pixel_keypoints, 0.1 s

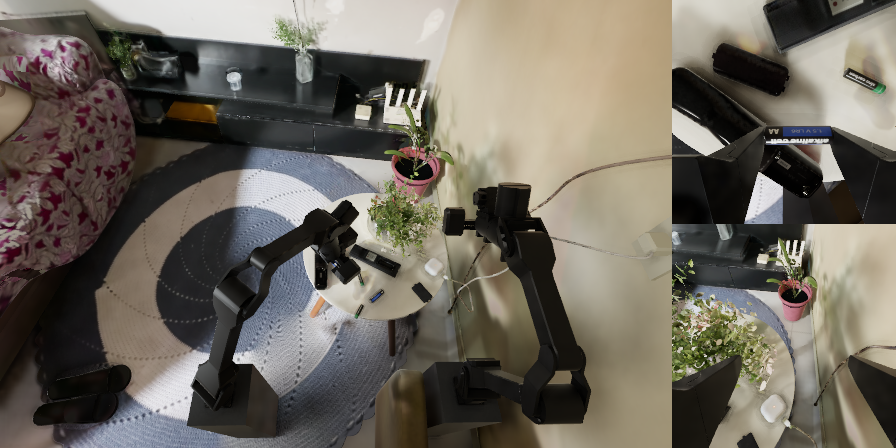R 336 -23 853, -1 -27 96, 100 1 1, 86. L -6 113 1013, 12 46 88, 63 65 -42, 48. Camera 959, 2 -56 -83

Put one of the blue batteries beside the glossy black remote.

R658507500615486500657487500 L470502506482544501479519503
